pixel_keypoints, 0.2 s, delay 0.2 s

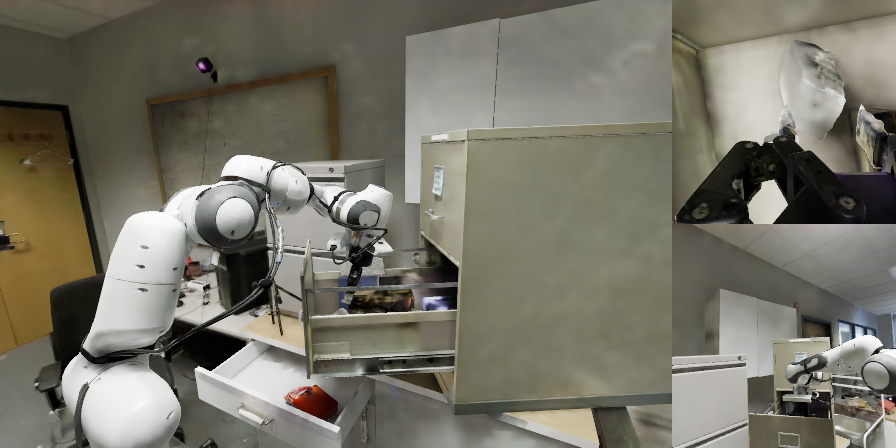R 39 221 1004, -26 94 22, 14 -19 97, 53. Camera 739, -4 -97 -22

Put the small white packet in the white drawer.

R522557512507617503513602514
